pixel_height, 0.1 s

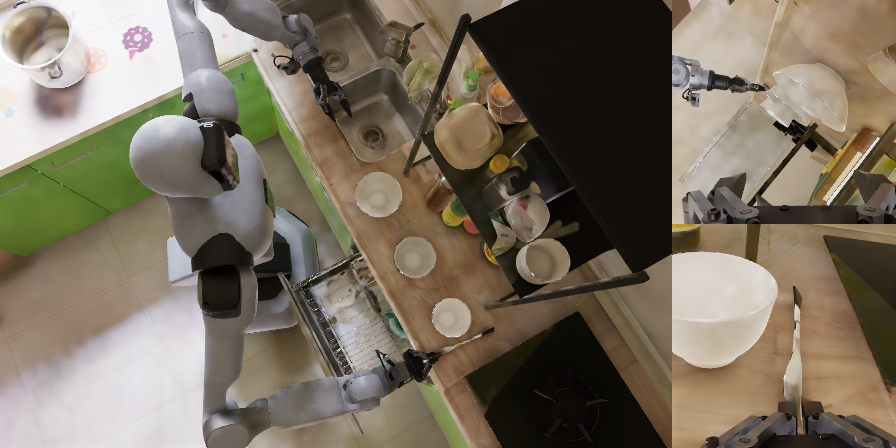R 303 1446 -43, 80 54 28, 42 -17 -89, 5. L 20 1306 646, 50 21 -84, 57 66 50, 85. Camera 1873, 0 97 24, 100 0 0

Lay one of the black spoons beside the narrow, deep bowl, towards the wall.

R439355427500500500519 L343118568500500500501
